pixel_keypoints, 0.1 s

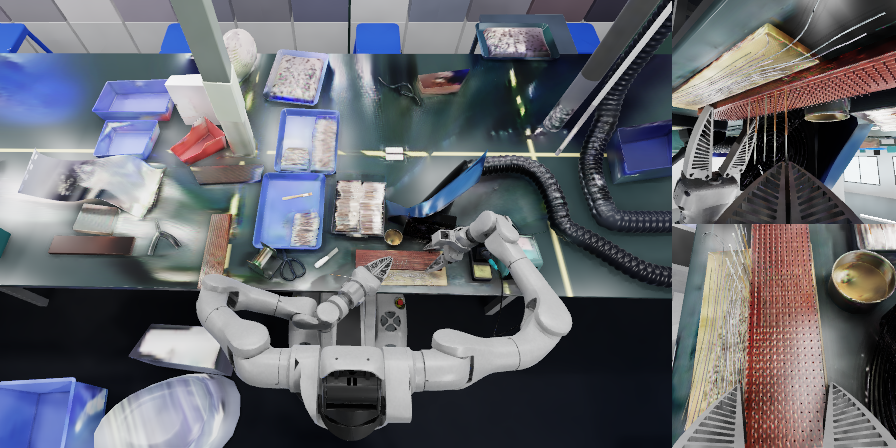R 348 135 1463, -41 41 82, 4 -89 46, 76. L 189 131 1380, 66 -47 58, -72 -61 33, 0. Camera 1393, -2 -46 -89

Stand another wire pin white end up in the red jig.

R611536500592569502590538498 L532582501
